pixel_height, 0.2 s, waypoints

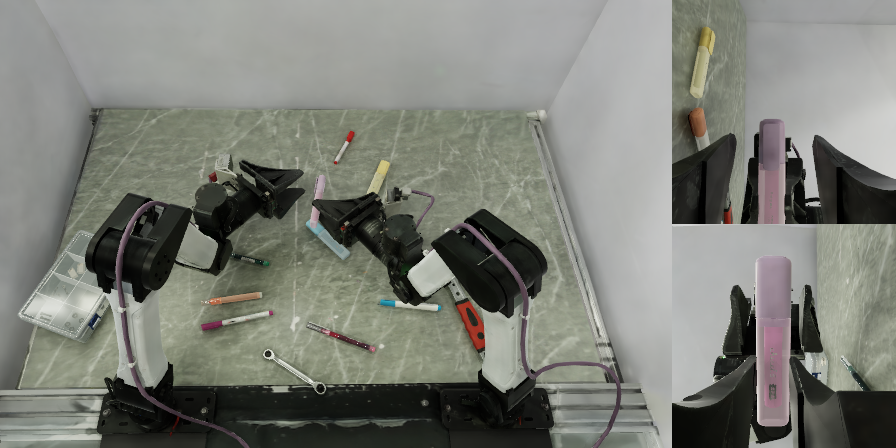R -6 822 542, -66 2 75, 1 100 -2, 23. L -61 819 600, 66 1 75, 0 -100 2, 58. Camera 950, 2 85 52, 100 -3 0

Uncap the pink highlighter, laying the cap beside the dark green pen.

R322207128500500500477 L298183129500501501491
